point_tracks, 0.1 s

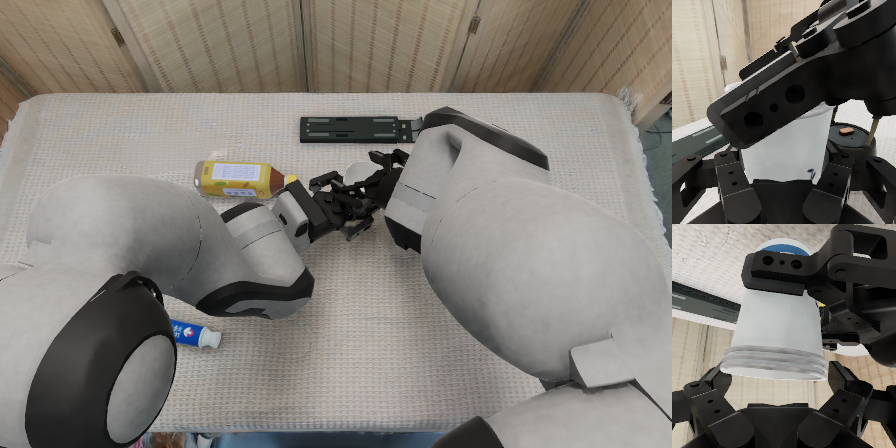R 33 -96 813, -57 -37 73, -75 60 -28, 85. L 59 -64 860, 82 -45 36, 56 76 -33, 58. Camera 856, 0 -39 -92
0: (399.4, 191.8, 0.725)
1: (375.4, 154.4, 0.828)
2: (332.5, 187.2, 0.798)
10: (314.1, 218.5, 0.817)
11: (378.8, 205.8, 0.847)
12: (355.1, 175.7, 0.872)

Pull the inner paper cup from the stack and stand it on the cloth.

0: (399.3, 191.7, 0.725)
1: (375.5, 154.4, 0.828)
2: (332.5, 187.2, 0.798)
10: (314.1, 218.4, 0.817)
11: (378.7, 205.7, 0.847)
12: (355.2, 175.8, 0.872)
